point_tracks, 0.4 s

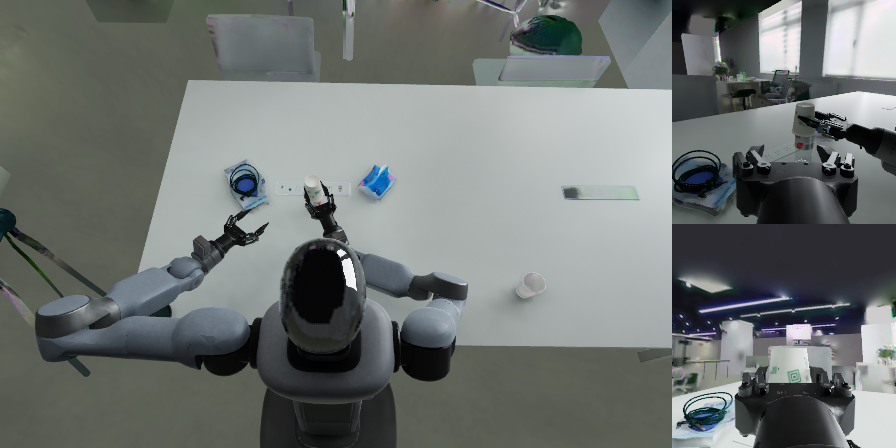R -82 -134 1415, -39 -89 25, 92 -34 19, 58. L -257 -23 1336, 62 -57 55, 77 56 -30, 79. Camera 1343, 0 -47 -88
0: (325.6, 216.0, 1.385)
1: (302.2, 189.5, 1.407)
2: (323.0, 182.2, 1.422)
10: (231.0, 238.2, 1.271)
11: (269.4, 225.4, 1.321)
12: (247.9, 208.8, 1.351)

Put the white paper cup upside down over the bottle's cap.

0: (325.9, 217.4, 1.393)
1: (302.5, 191.1, 1.415)
2: (322.8, 183.7, 1.430)
10: (230.9, 238.2, 1.271)
11: (269.5, 225.5, 1.321)
12: (247.7, 208.7, 1.351)
